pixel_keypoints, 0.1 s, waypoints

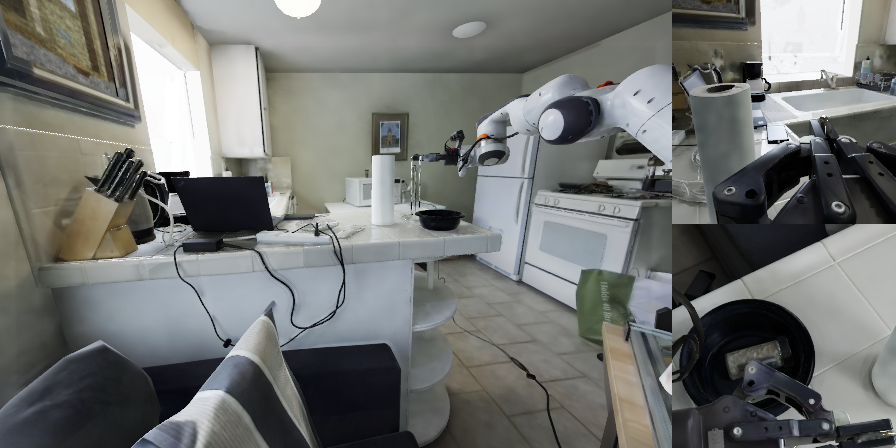R 348 -287 1132, -97 -3 26, 26 -22 94, 5. Camera 251, -4 -97 -22

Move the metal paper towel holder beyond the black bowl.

R609401501579403484579403517
